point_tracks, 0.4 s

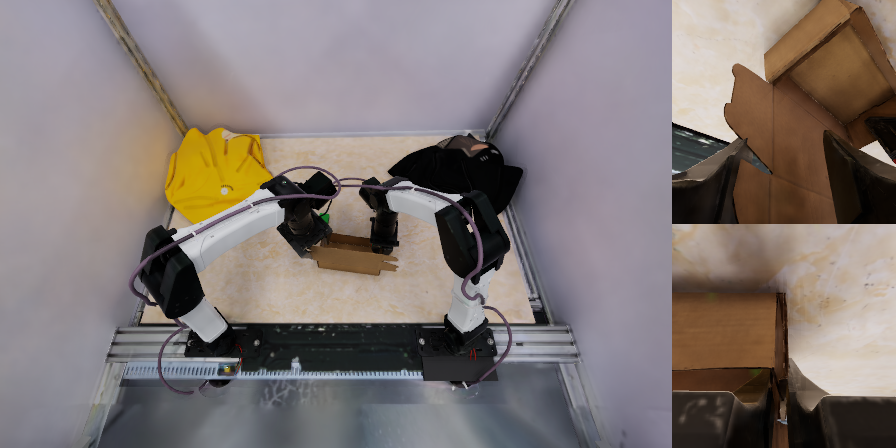R 131 97 885, 2 60 80, 99 11 -11, 7. L -52 62 799, 6 36 93, 74 -64 20, 51. Camera 855, -3 -49 -87
0: (384.7, 233.6, 0.789)
1: (375.6, 256.1, 0.886)
2: (384.8, 257.3, 0.884)
10: (310.4, 232.4, 0.687)
11: (326.4, 238.6, 0.806)
12: (306.3, 255.9, 0.791)

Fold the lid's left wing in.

0: (384.8, 234.7, 0.796)
1: (376.6, 257.1, 0.893)
2: (383.3, 258.0, 0.891)
10: (313.5, 228.6, 0.693)
11: (328.9, 240.3, 0.807)
12: (307.5, 247.6, 0.802)
